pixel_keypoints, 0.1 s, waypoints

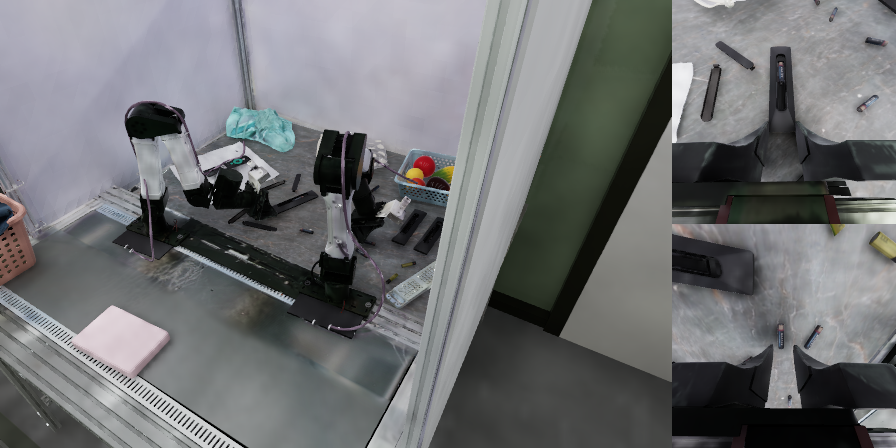R 87 35 1328, 34 81 47, -37 58 -73, 30. L -213 -50 1452, 76 -5 64, 57 52 -64, 44. Camera 902, 0 -77 -64

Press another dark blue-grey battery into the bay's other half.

R516473507533513510526531505 L402479500437480510433475490
